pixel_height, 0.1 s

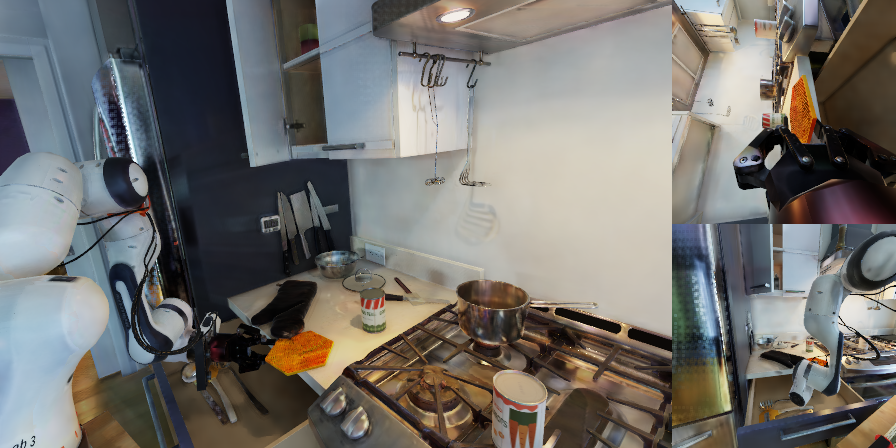R -220 532 784, 99 10 -6, -10 99 -2, 46. Camera 552, -2 24 97, 100 8 0

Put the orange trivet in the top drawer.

R276352012503498500499
